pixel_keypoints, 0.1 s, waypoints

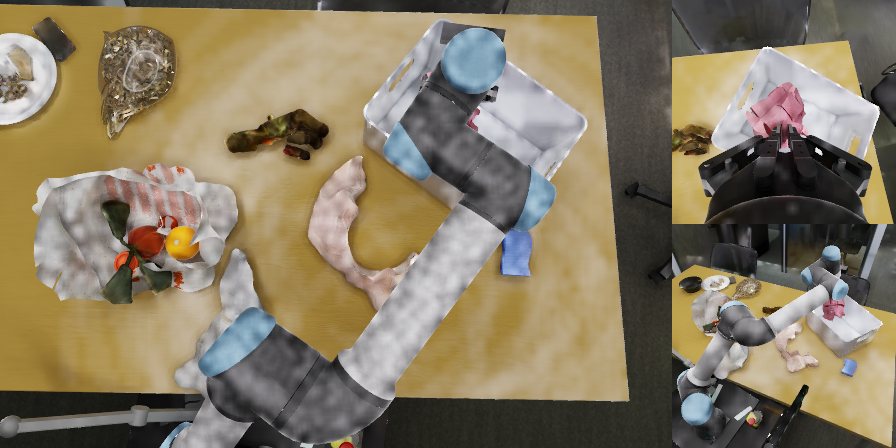R 216 -233 847, 17 -12 98, 97 19 -14, 10. Camera 1050, 1 -17 -99

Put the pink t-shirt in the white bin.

R615305612605319597615322599
